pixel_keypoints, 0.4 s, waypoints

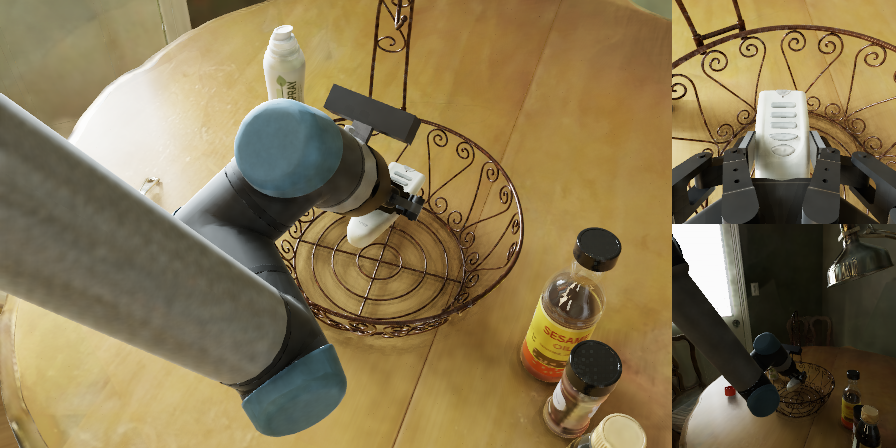R 57 -33 797, 34 10 94, 85 40 -35, 45. Camera 675, 0 -65 -76

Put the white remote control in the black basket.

R531464518550476507569487525
